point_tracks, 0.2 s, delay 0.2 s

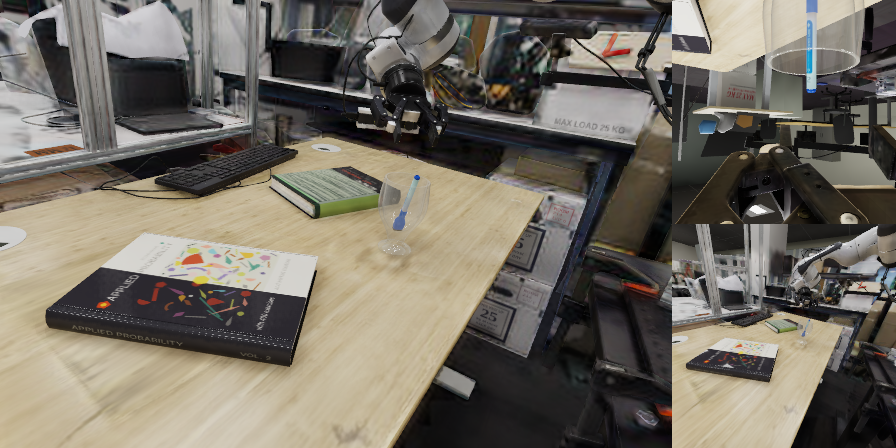R 137 -146 704, 3 76 -65, 99 8 13, 61. Camera 349, 11 -90 -42
0: (406.5, 98.6, 0.782)
1: (393.3, 135.8, 0.699)
2: (438.9, 140.7, 0.709)

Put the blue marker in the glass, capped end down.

0: (403.7, 84.9, 0.787)
1: (381.4, 118.9, 0.703)
2: (442.5, 125.4, 0.714)
